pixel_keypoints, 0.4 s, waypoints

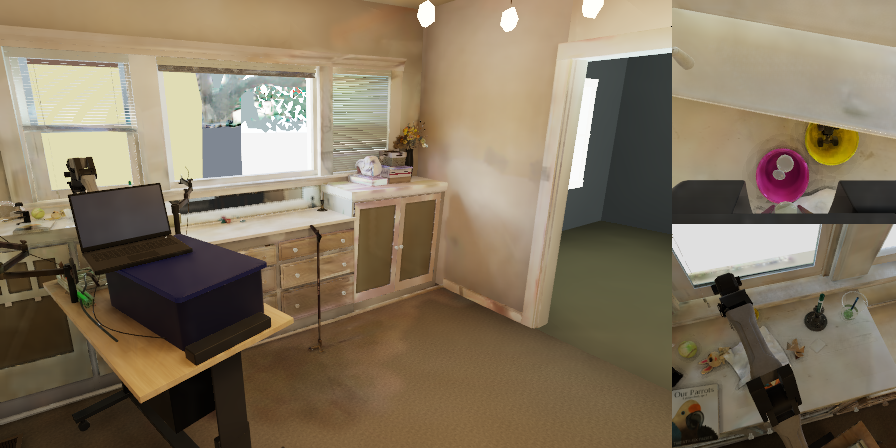R -1577 -144 2480, -31 77 56, 74 -18 65, 17. Camera 617, 0 -96 -27

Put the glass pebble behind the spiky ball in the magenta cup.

R245447508244471510247470505
